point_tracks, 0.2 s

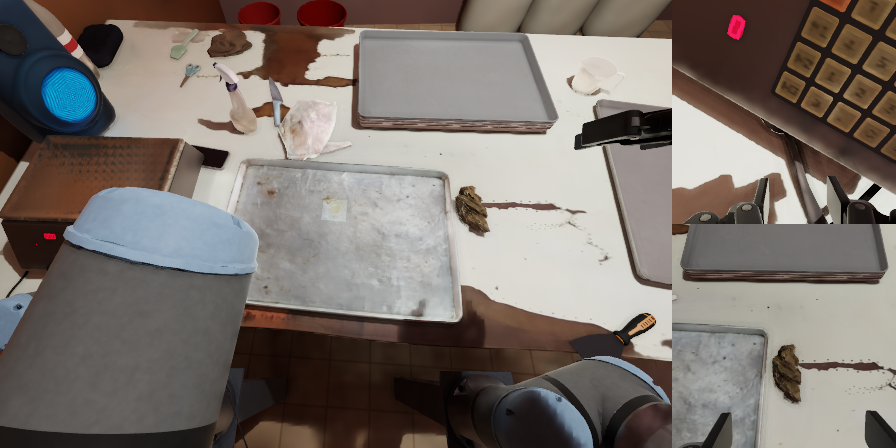R 384 -115 416, 3 -7 100, 100 1 -3, 88. L -504 155 732, -11 4 99, 88 -46 11, 43. Camera 773, -1 -44 -90
0: (715.2, 117.5, 0.297)
1: (569.7, 142.3, 0.418)
2: (648.1, 142.8, 0.415)
10: (99.4, 296.3, 0.613)
11: (144.8, 280.3, 0.736)
12: (120.5, 292.7, 0.729)

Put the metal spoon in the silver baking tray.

10: (107.6, 295.1, 0.632)
11: (147.8, 281.2, 0.754)
12: (130.2, 290.0, 0.749)
